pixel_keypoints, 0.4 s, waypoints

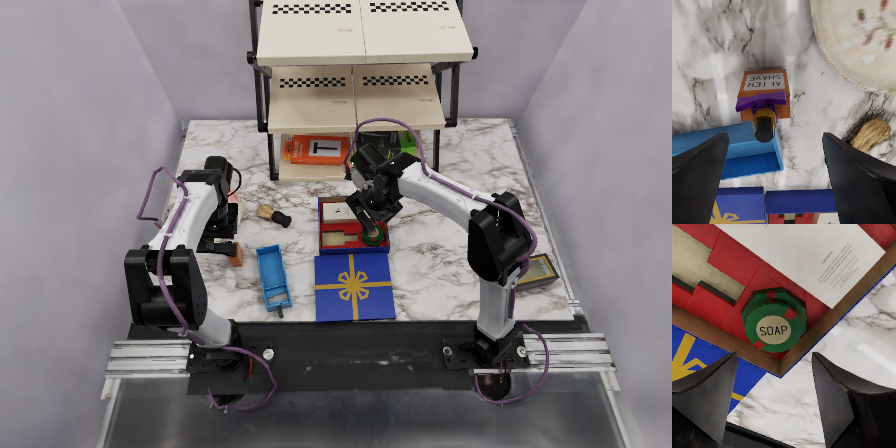R 105 0 982, -17 33 93, 79 -52 33, 59. L -267 39 938, -25 47 85, -9 -88 46, 75. Camera 929, 0 -51 -86

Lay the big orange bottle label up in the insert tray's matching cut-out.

R552477505527515503551489506 L396494508396504508395558500
